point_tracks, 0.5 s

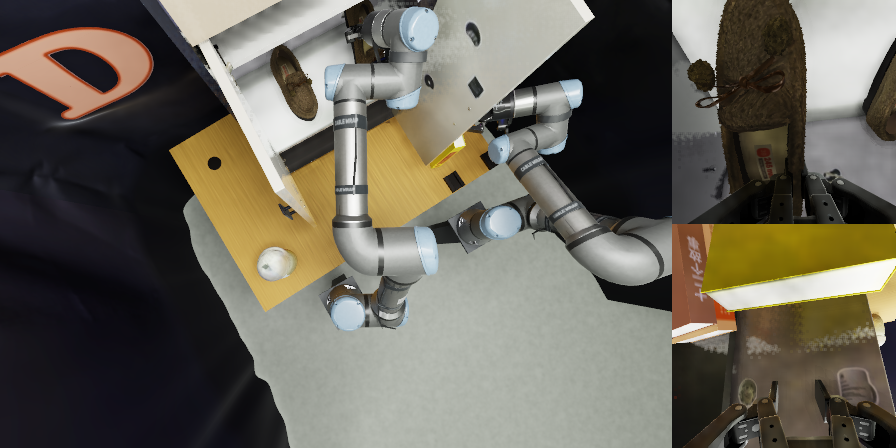R 359 -339 963, -90 4 43, 0 100 -9, 42. L 54 -543 858, -38 -50 78, -88 45 -14, 10. Camera 1288, 0 -8 -100
0: (493.9, 107.7, 0.912)
1: (450.4, 105.7, 0.966)
2: (451.1, 125.0, 0.961)
10: (375.9, 29.3, 0.765)
11: (350.5, 31.1, 0.856)
12: (360.0, 27.2, 0.861)

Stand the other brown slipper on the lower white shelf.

0: (493.8, 107.7, 0.912)
1: (450.4, 105.9, 0.966)
2: (451.1, 124.9, 0.961)
10: (369.4, 32.2, 0.796)
11: (347.9, 32.7, 0.889)
12: (354.0, 30.2, 0.892)
